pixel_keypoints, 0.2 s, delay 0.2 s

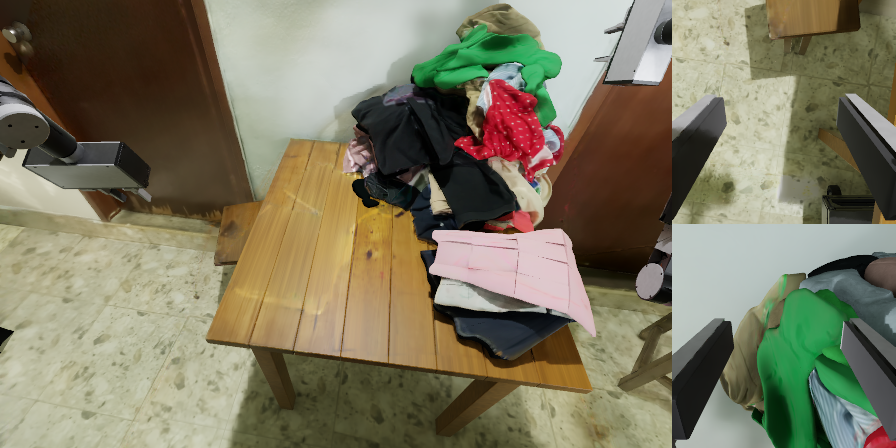R 551 -364 653, 17 -38 91, -8 92 39, 44. L -421 -57 664, 1 35 94, 100 -1 0, 45. Base. Head 0 47. Camera 672, 0 -68 -73

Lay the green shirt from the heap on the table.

R810220500775204498760262502 L258415500312459500285460500 B497501522 E500499
